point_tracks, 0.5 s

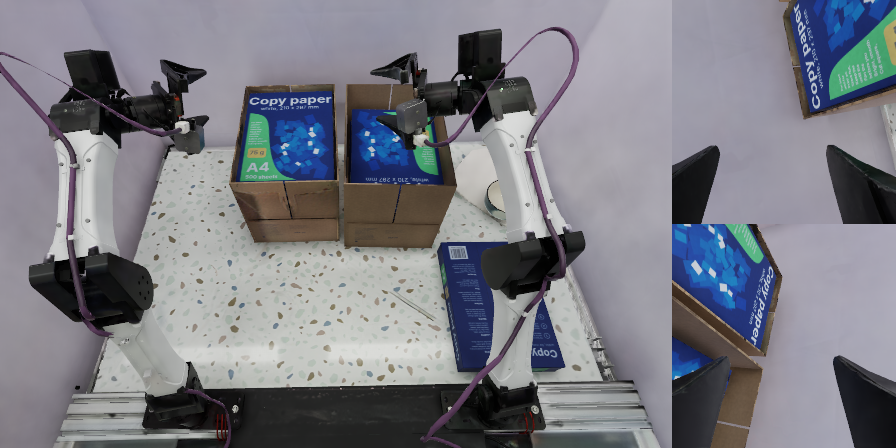R 79 -240 694, -95 -2 32, -19 -77 -61, 87. L -259 -247 713, 77 -31 55, -15 76 63, 87. Camera 851, -2 -54 -84
0: (443.3, 91.8, 0.655)
1: (380.9, 124.3, 0.727)
2: (374.0, 69.0, 0.662)
10: (136.9, 105.0, 0.647)
11: (205.2, 123.0, 0.747)
12: (200.7, 69.0, 0.679)

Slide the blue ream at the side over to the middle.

0: (441.6, 103.9, 0.670)
1: (381.8, 139.9, 0.736)
2: (373.1, 85.1, 0.685)
10: (137.0, 105.0, 0.646)
11: (205.3, 123.0, 0.746)
12: (200.8, 69.0, 0.679)
